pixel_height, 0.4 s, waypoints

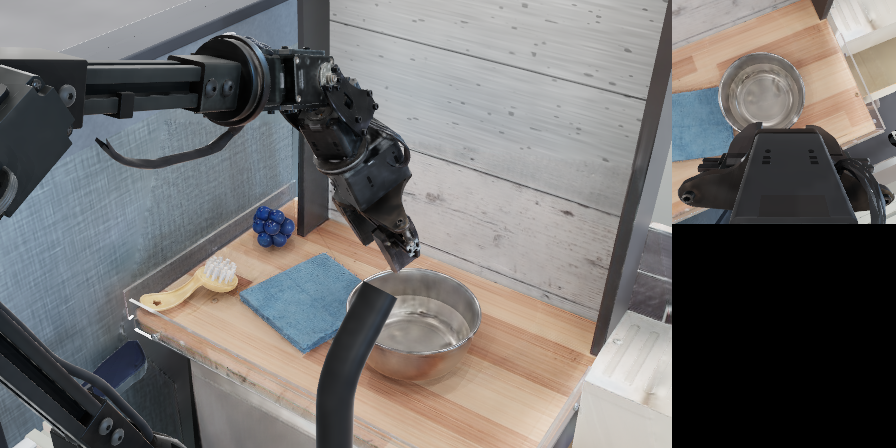R 36 362 523, 34 91 21, 53 0 -85, 33. Camera 522, 0 55 83, 100 0 0

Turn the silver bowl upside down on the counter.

R422310093521531476499
